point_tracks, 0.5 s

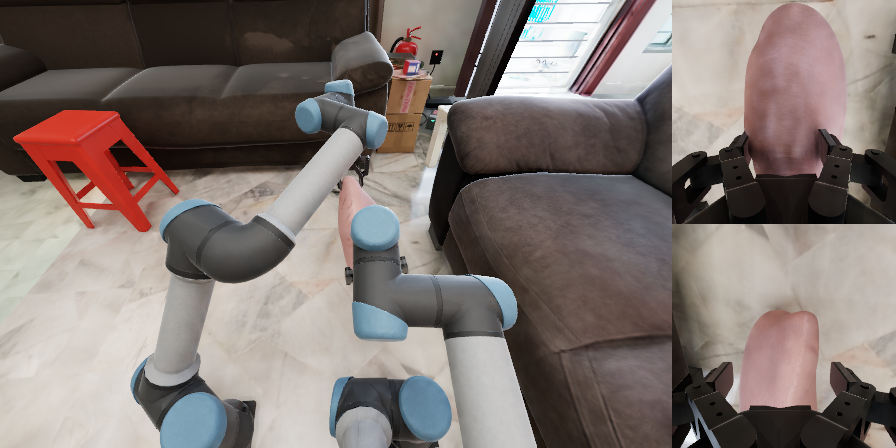R 101 140 639, 14 47 87, -98 20 6, 85. L 48 -131 843, 14 82 56, 99 -9 -12, 55. Camera 914, -1 -68 -74
0: (375.8, 263.4, 0.535)
1: (396.7, 275.5, 0.636)
2: (355.8, 283.2, 0.642)
10: (346.3, 149.2, 0.776)
11: (361.9, 183.4, 0.838)
12: (339.3, 185.8, 0.847)

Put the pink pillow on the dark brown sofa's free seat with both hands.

0: (375.0, 263.7, 0.536)
1: (396.0, 275.7, 0.637)
2: (355.1, 283.4, 0.643)
10: (349.6, 149.6, 0.780)
11: (358.5, 184.3, 0.846)
12: (346.5, 185.4, 0.850)
